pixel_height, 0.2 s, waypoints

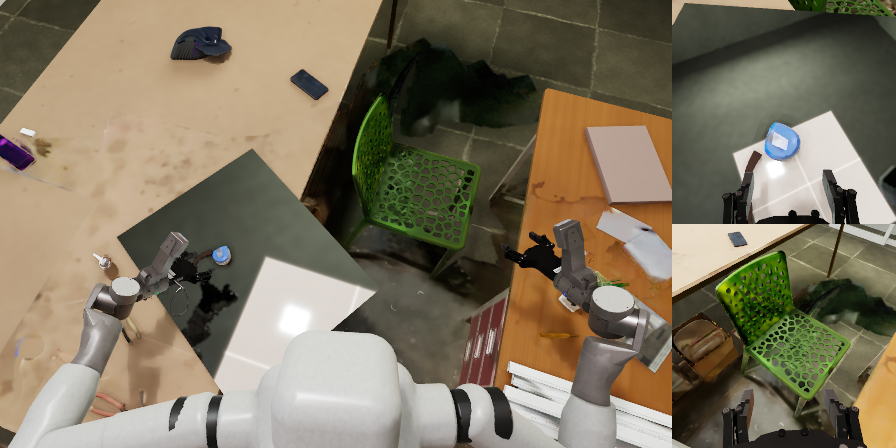R 440 926 360, -31 56 77, 92 -1 38, 70. L -382 1105 368, 45 71 54, 76 1 -65, 69. Camera 1192, 0 91 40, 100 0 0

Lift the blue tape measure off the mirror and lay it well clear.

L203261087501499499501
